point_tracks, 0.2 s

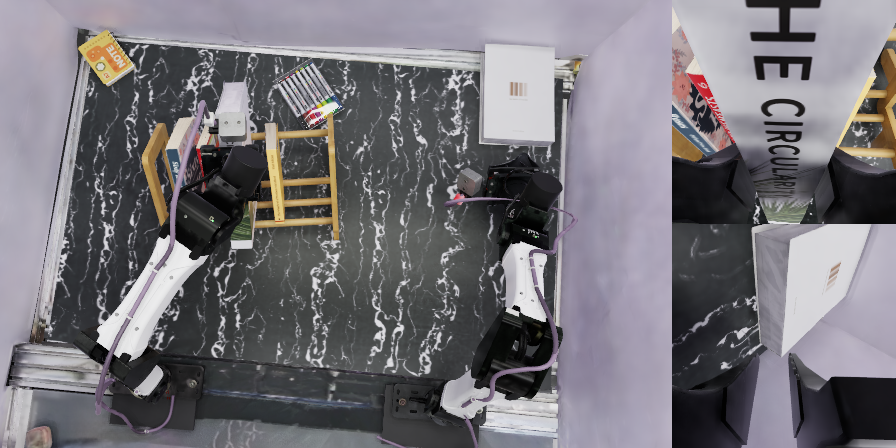R 389 -130 1175, -3 -70 71, -2 -71 -70, 25. L -181 -90 1008, -7 -54 84, 100 -4 6, 40. Camera 1231, 0 -13 -99
0: (535.5, 200.6, 1.089)
1: (517.2, 171.1, 1.191)
2: (521.9, 154.2, 1.159)
10: (231.0, 208.6, 0.908)
11: (253.3, 173.9, 1.010)
12: (220.2, 175.0, 1.007)

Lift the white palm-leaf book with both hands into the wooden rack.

0: (535.5, 200.6, 1.089)
1: (517.3, 171.0, 1.191)
2: (521.8, 154.4, 1.159)
10: (229.0, 210.2, 0.911)
11: (242.6, 173.5, 1.010)
12: (231.6, 174.0, 1.010)
